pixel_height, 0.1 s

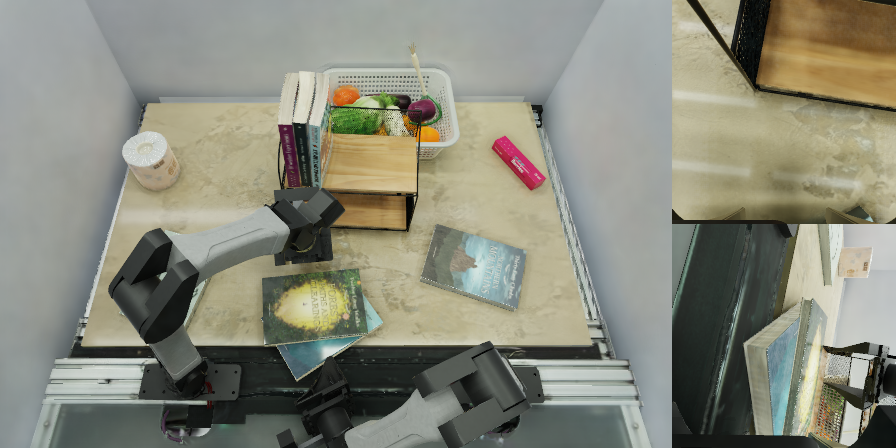R -5 912 176, -40 41 82, -18 -91 37, 50. L -69 899 407, -4 91 41, 99 -1 10, 70. Camera 959, 0 87 49, 100 0 0

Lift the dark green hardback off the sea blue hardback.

R335373039499498498499 L308256063504498499501
